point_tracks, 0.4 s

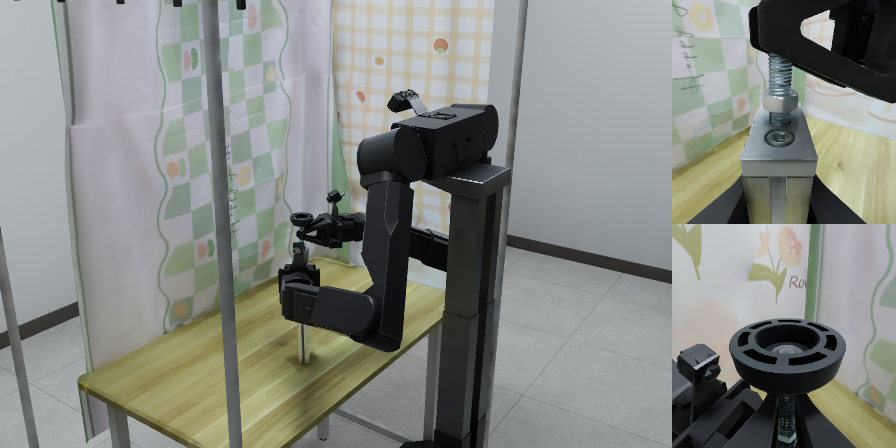R -86 26 1747, -92 13 -38, -40 -32 86, 11. L -87 111 1775, 3 -35 94, 100 1 -3, 30. Camera 979, 0 -94 -34
0: (345.4, 228.3, 1.792)
1: (304.1, 236.6, 1.734)
2: (299.8, 232.5, 1.761)
10: (298.2, 287.6, 1.663)
11: (311.9, 267.4, 1.775)
12: (292.4, 267.2, 1.776)

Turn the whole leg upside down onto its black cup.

0: (348.4, 233.6, 1.763)
1: (302.0, 237.8, 1.735)
2: (301.1, 235.2, 1.754)
10: (298.8, 287.7, 1.663)
11: (306.7, 267.7, 1.775)
12: (298.9, 267.6, 1.776)
